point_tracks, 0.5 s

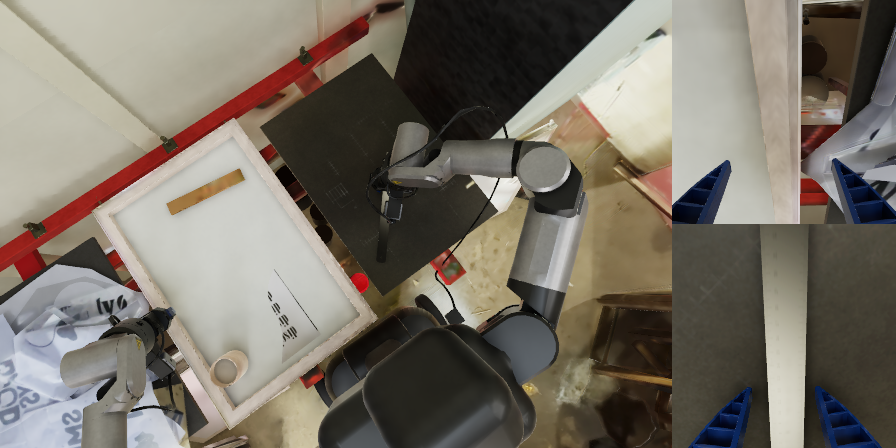R 148 -96 1101, -1 19 98, -99 -11 1, 45. L -444 239 981, -12 -1 99, -82 57 -9, 70. Camera 1088, 0 -16 -99
0: (396.0, 176.7, 0.983)
1: (400.7, 191.1, 1.101)
2: (377.5, 188.5, 1.101)
10: (139.4, 333.7, 0.862)
11: (142.0, 330.7, 0.977)
12: (173.1, 309.2, 0.985)

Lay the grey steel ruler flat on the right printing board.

0: (400.0, 169.1, 0.918)
1: (406.9, 185.4, 1.036)
2: (377.3, 182.1, 1.037)
10: (139.3, 333.6, 0.862)
11: (142.0, 330.7, 0.977)
12: (173.1, 309.2, 0.985)
